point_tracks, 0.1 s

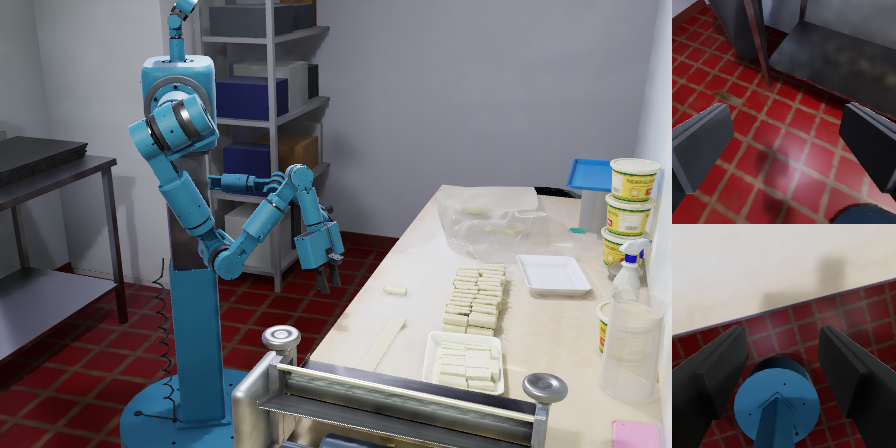R -15 162 1874, 24 95 18, -55 29 -78, 46. L -2 17 2715, 71 61 35, 15 35 -92, 72. Base. Head 0 37. Camera 876, 0 -94 -34
0: (319.1, 242.1, 1.853)
1: (337.2, 280.9, 1.900)
2: (323.2, 289.7, 1.849)
10: (312.8, 209.0, 2.673)
11: (337.2, 232.7, 2.672)
12: (333.5, 224.1, 2.757)
base: (0.000, 0.000, 0.000)
head: (0.000, 0.653)

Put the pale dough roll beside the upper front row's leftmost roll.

0: (319.1, 242.1, 1.853)
1: (337.0, 281.0, 1.899)
2: (323.4, 289.6, 1.849)
10: (312.8, 208.9, 2.673)
11: (337.2, 232.7, 2.672)
12: (333.5, 224.1, 2.757)
base: (0.009, 0.001, 0.018)
